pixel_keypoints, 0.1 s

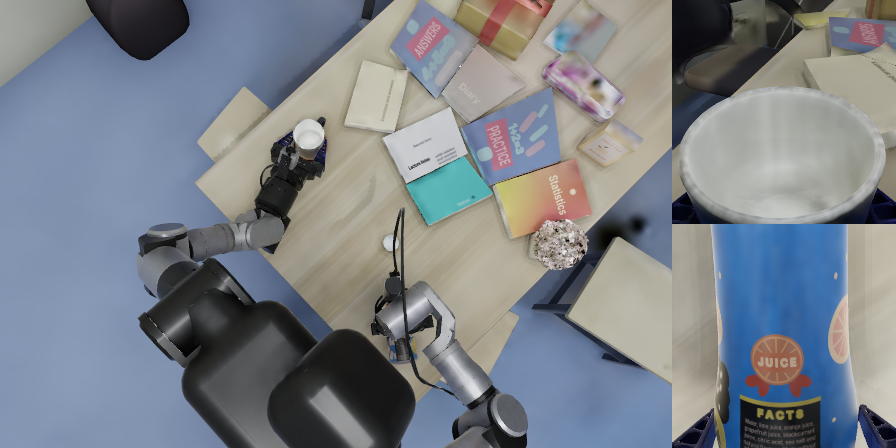R 157 259 1366, 2 25 97, 99 -13 2, 79. L -65 -224 1408, 43 -86 29, 90 43 -7, 77. Camera 1423, 0 -14 -99

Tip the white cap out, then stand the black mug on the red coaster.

R568651502544660502580652502 L454427500485376501465363499
